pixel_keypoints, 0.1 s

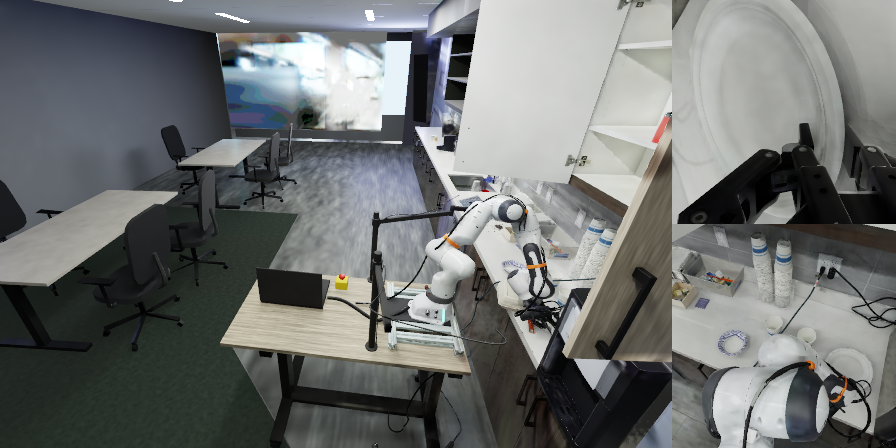R 1071 525 1537, 58 81 -3, -58 45 68, 25. Camera 1191, 0 -89 -46

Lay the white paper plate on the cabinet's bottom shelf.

R702630499719659505714661494
